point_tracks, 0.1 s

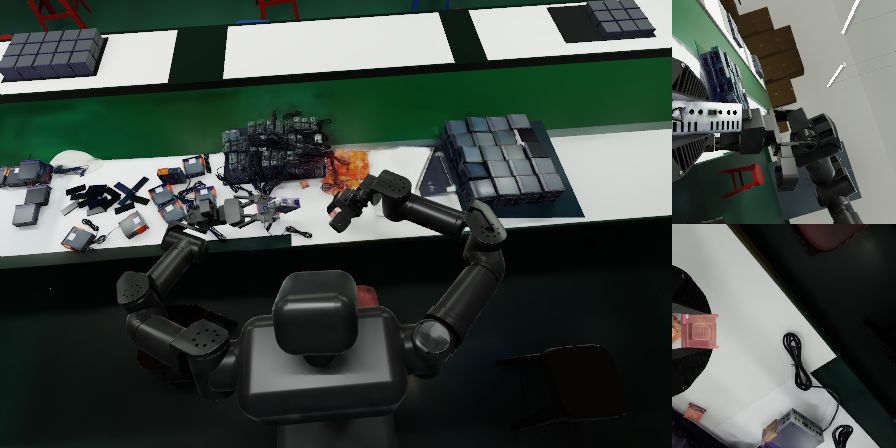R -2 -35 1298, -38 26 89, -75 -64 -14, 27. L -199 -57 1188, 98 -18 -2, 17 97 -18, 28. Camera 1232, -2 -48 -88
0: (350.1, 202.9, 1.191)
1: (340.8, 218.2, 1.301)
2: (330.2, 209.2, 1.295)
10: (234.3, 212.5, 1.190)
11: (273.2, 213.0, 1.184)
12: (271.0, 198.3, 1.192)

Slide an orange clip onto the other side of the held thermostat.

0: (348.2, 202.8, 1.167)
1: (333.2, 215.2, 1.272)
2: (329.3, 210.7, 1.270)
10: (234.3, 212.5, 1.191)
11: (272.5, 208.7, 1.186)
12: (271.6, 202.5, 1.190)
